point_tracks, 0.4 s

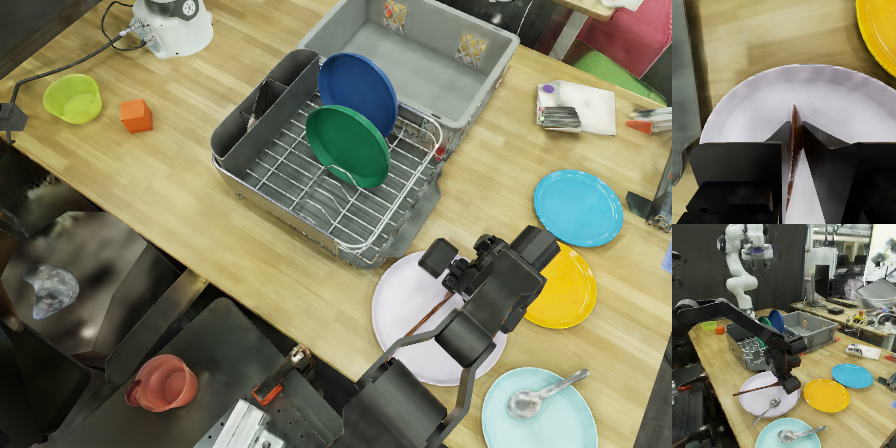R 225 110 789, -3 10 99, 78 63 -4, 7. Camera 799, -1 -42 -91
0: (482.5, 287.0, 0.670)
1: (452.6, 279.6, 0.790)
2: (464.2, 288.9, 0.789)

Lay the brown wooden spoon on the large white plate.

0: (480.9, 288.6, 0.677)
1: (452.9, 282.4, 0.797)
2: (461.5, 289.2, 0.796)
